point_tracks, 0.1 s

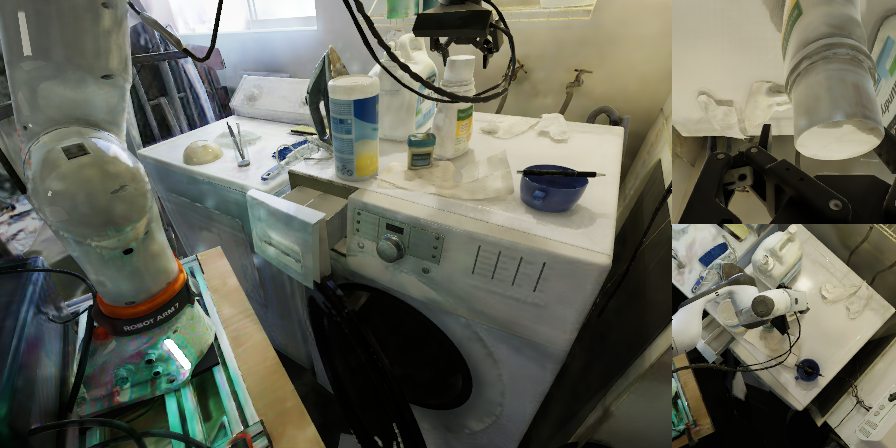R 303 -367 760, 37 47 80, -78 -31 54, 84. Camera 354, -8 -82 -57
0: (462.7, 16.5, 0.664)
1: (489.0, 67.8, 0.732)
2: (444.4, 65.9, 0.789)

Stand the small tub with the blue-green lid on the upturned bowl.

0: (461.7, 12.4, 0.657)
1: (488.2, 64.6, 0.725)
2: (443.4, 62.9, 0.782)
